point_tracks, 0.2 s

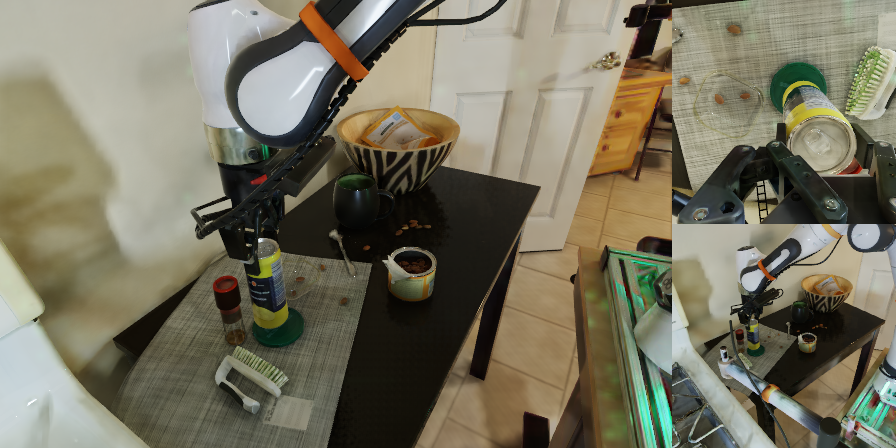R -111 50 637, 5 85 53, -34 51 -79, 58. Camera 537, -4 -84 -54
0: (250.6, 186.2, 0.574)
1: (274.7, 243.2, 0.667)
2: (250.1, 272.6, 0.606)

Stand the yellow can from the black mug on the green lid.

0: (252.1, 185.3, 0.570)
1: (272.3, 245.3, 0.657)
2: (255.3, 266.8, 0.614)
